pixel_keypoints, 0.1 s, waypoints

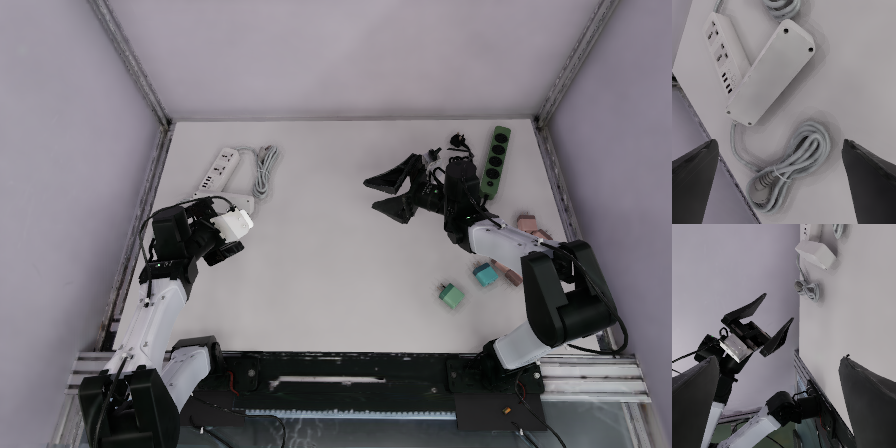R 90 -68 896, -82 -34 45, 25 49 83, 83. L -279 0 939, 29 -43 85, 50 83 25, 83. Camera 945, -3 -49 -87

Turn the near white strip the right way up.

R579463507526417477526457484 L351523506389516512370457503
